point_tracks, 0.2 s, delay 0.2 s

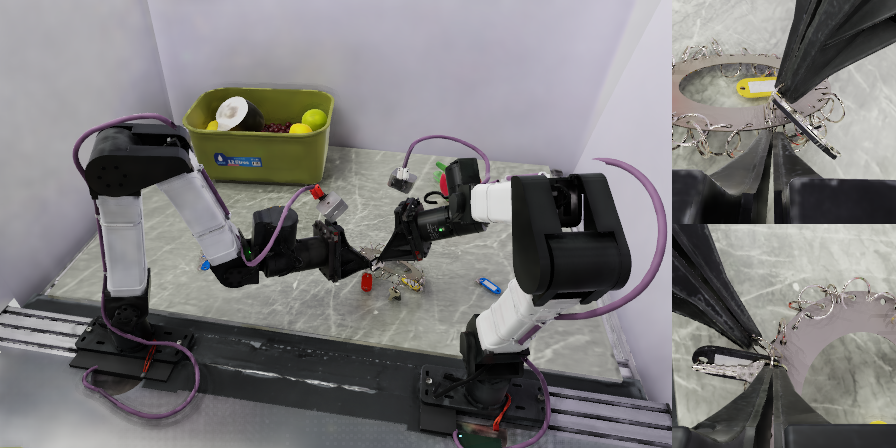R 93 55 879, -86 20 47, 36 -40 84, 1. L 53 69 880, 91 -14 39, 41 36 -84, 2. Camera 705, 0 -78 -62
0: (446.1, 241.2, 0.823)
1: (383.3, 255.5, 0.870)
2: (386.4, 250.4, 0.888)
10: (304.8, 272.0, 0.833)
11: (366.7, 263.0, 0.870)
12: (361.3, 258.1, 0.889)

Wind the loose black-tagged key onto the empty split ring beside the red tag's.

0: (446.4, 241.2, 0.825)
1: (384.5, 255.8, 0.875)
2: (387.5, 250.9, 0.892)
10: (303.6, 272.5, 0.836)
11: (364.8, 264.0, 0.875)
12: (360.0, 259.5, 0.892)
